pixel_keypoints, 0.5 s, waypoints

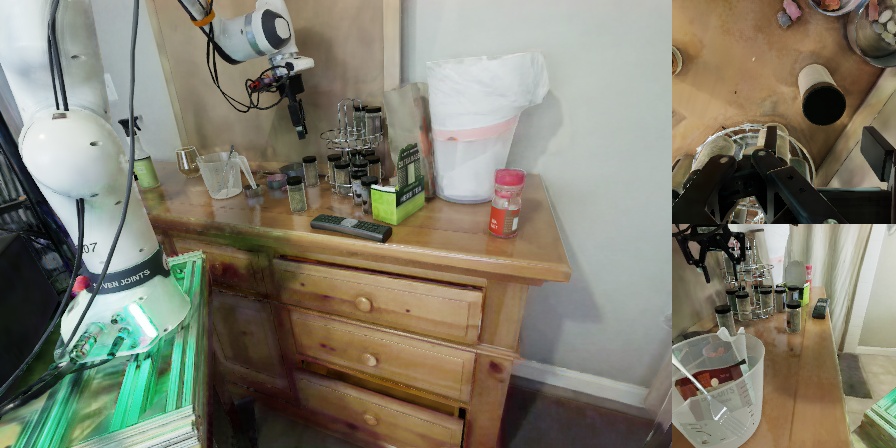R -100 -271 988, 22 87 43, 0 -44 90, 63. Camera 360, -10 -89 -45

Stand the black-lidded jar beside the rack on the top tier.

R464355559473417558476406554
